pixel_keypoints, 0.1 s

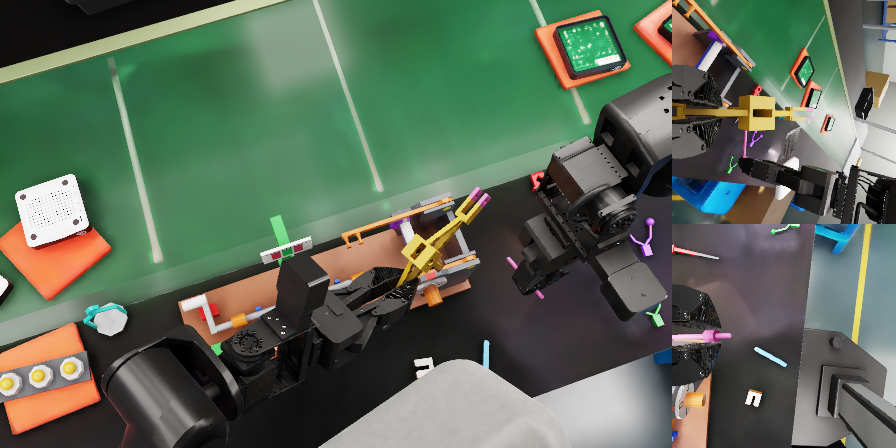R 264 82 944, 2 49 87, -91 38 -19, 11. L 91 72 897, 75 -35 56, 64 59 -50, 8. Camera 1142, 0 -29 -96

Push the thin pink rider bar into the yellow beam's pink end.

R727485438703550446691561446 L501645500577592502566577498
